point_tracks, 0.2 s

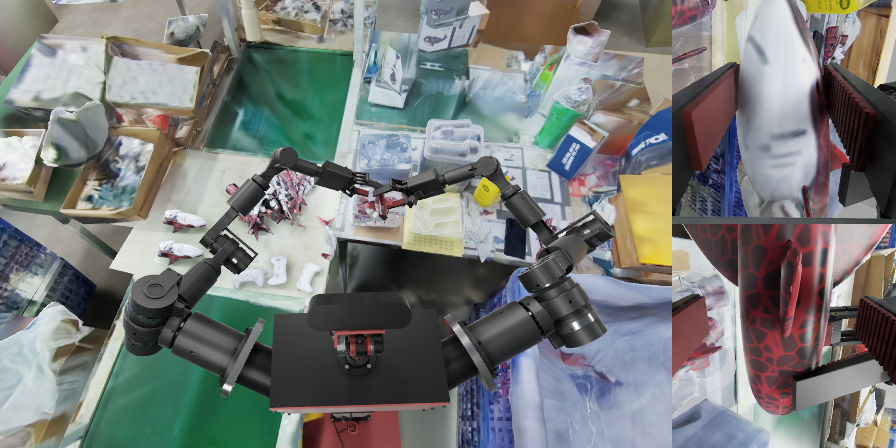R 152 -81 1304, -82 26 52, -57 -43 -70, 84. L 138 -116 1329, 88 24 41, 48 -43 -76, 48. Camera 1318, -2 -47 -88
0: (412.2, 190.1, 1.242)
1: (387.4, 207.5, 1.340)
2: (372.5, 193.2, 1.267)
10: (345.8, 181.1, 1.279)
11: (380.9, 186.1, 1.303)
12: (370.0, 195.8, 1.355)

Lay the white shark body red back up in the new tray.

0: (411.5, 190.4, 1.243)
1: (386.8, 207.9, 1.342)
2: (371.8, 193.4, 1.268)
10: (345.8, 181.1, 1.279)
11: (380.4, 186.6, 1.305)
12: (370.5, 195.3, 1.352)
